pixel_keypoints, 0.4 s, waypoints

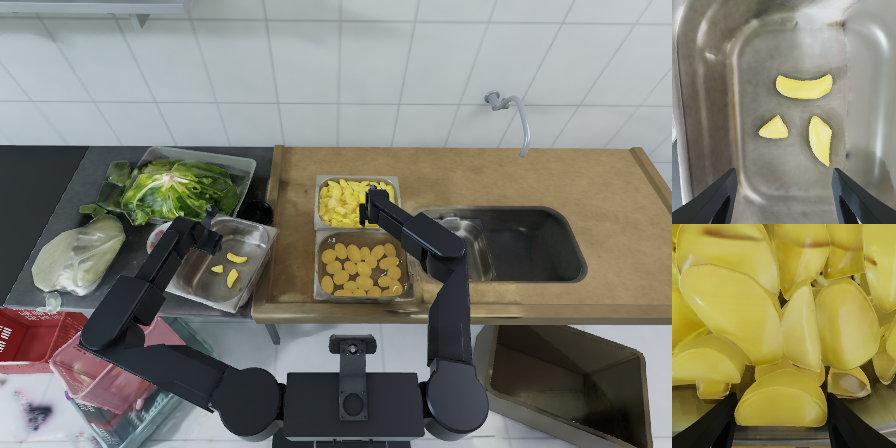R 130 1 1297, -1 50 87, 100 1 1, 53. L -402 72 1147, 7 35 93, 95 28 -17, 59. Camera 1352, 1 -56 -83

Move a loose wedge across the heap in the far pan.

R541463480529489484547490483 L360515500388540499364527501
